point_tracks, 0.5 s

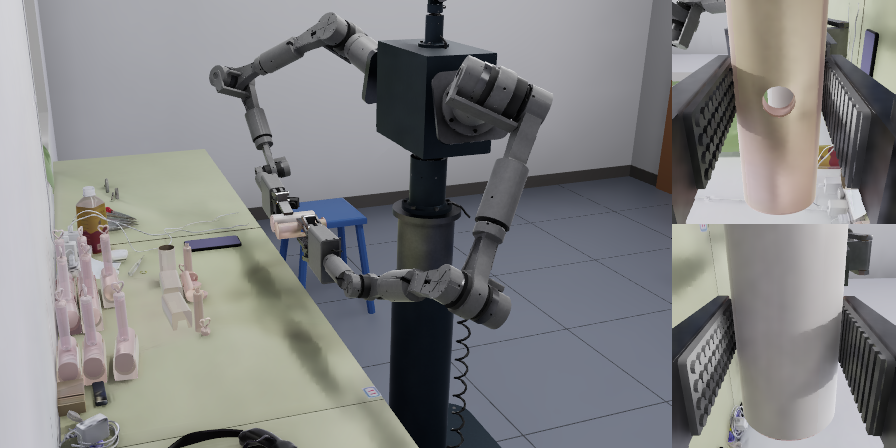R -116 -7 1889, 29 40 -87, -1 -91 -42, 41. L -75 15 1800, -33 -32 89, 0 94 34, 35. Base. Camera 846, 0 -94 -34
0: (276.5, 202.4, 1.993)
1: (288.2, 232.7, 1.902)
2: (287.3, 209.5, 1.876)
10: (319.4, 248.7, 1.693)
11: (303.3, 241.6, 1.809)
12: (303.0, 219.0, 1.791)
base: (0.000, 0.000, 0.000)

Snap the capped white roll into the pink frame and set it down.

0: (276.4, 202.9, 1.986)
1: (288.8, 229.5, 1.890)
2: (288.3, 210.2, 1.871)
10: (319.5, 248.8, 1.693)
11: (303.3, 239.4, 1.807)
12: (303.1, 221.3, 1.792)
